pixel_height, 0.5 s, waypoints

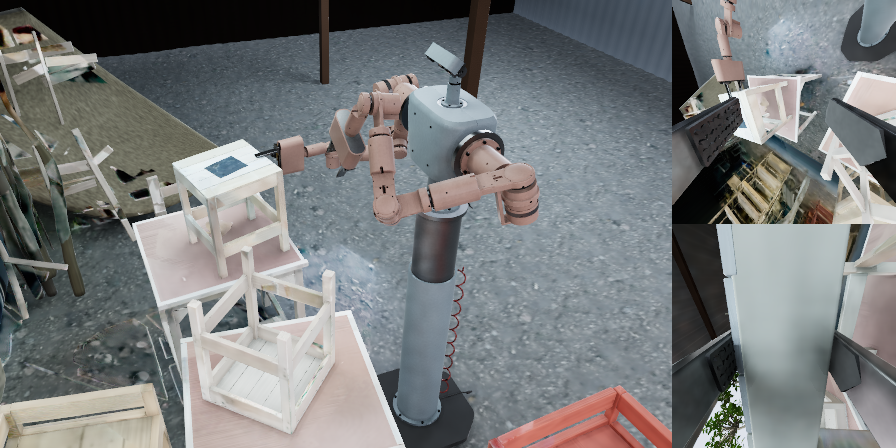R -301 1112 2045, -88 0 -47, -1 100 2, 63. L 0 881 1632, -23 82 53, 34 57 -75, 81. Camera 1471, 0 56 83, 100 0 0

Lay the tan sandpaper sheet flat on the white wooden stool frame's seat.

R259164356499500499519 L336162590500500500501
